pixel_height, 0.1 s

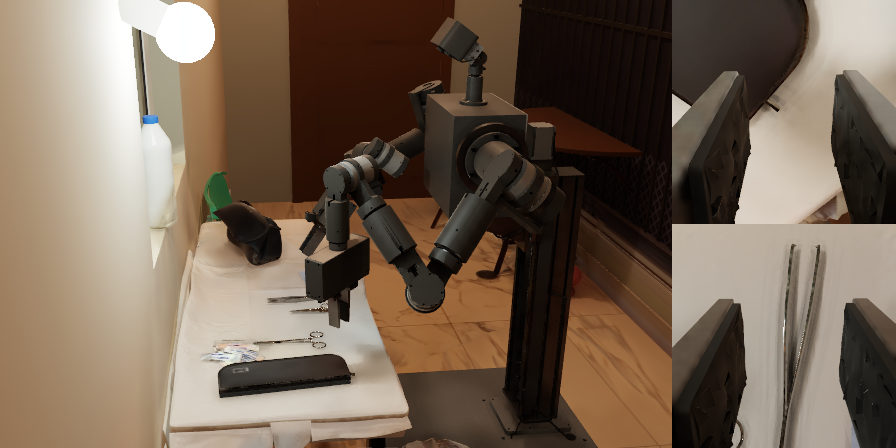R -72 699 1731, -55 80 -25, -24 14 96, 25. L 7 710 1380, 2 100 4, 61 -4 79, 23. Camera 833, 0 34 94, 100 0 0

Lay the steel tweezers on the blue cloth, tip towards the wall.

R307255119500500500498 L339318123500500500499
